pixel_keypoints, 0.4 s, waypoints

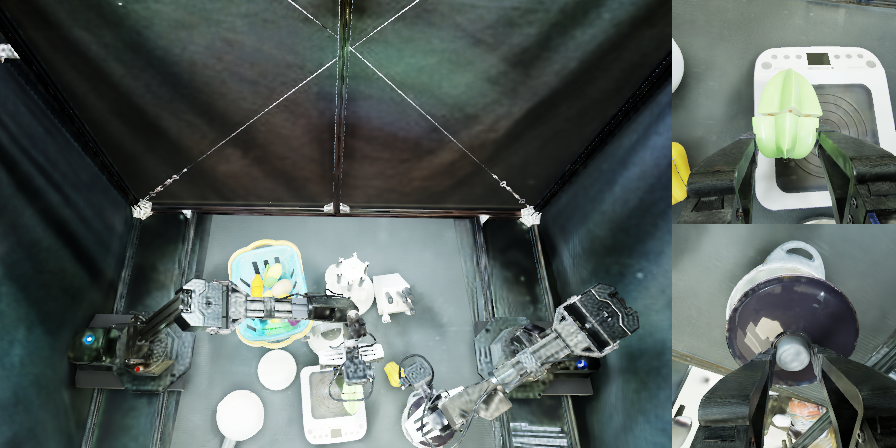R 221 446 1040, 1 42 91, 87 -45 20, 26. L 39 396 1107, 4 93 36, -99 8 -10, 41. Camera 1249, 2 -44 -90

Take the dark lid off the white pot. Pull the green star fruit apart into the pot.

R607788489589799490601787489 L516679488508743489527740487
